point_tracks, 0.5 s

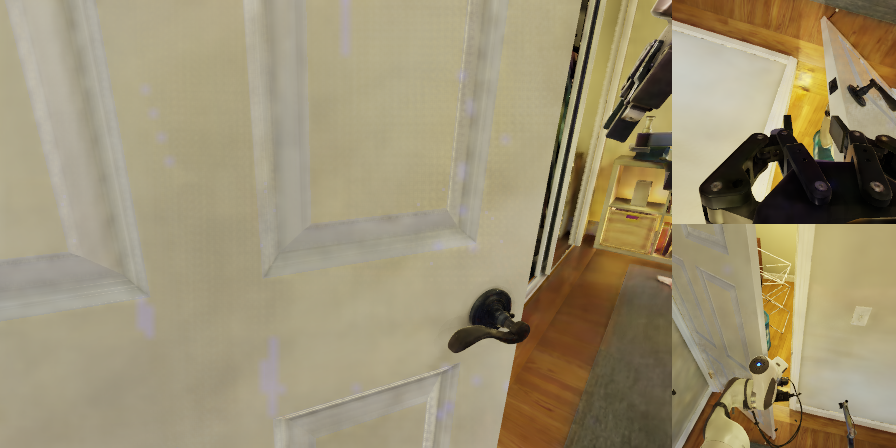R 350 -121 438, -19 80 57, -51 42 -75, 44. Camera 374, 0 -95 -31
0: (692.1, 16.7, 0.370)
1: (615.9, 121.4, 0.462)
2: (620.9, 132.2, 0.414)

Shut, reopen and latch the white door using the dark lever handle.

0: (719.8, 59.9, 0.323)
1: (628.2, 165.7, 0.416)
2: (652.4, 189.7, 0.365)
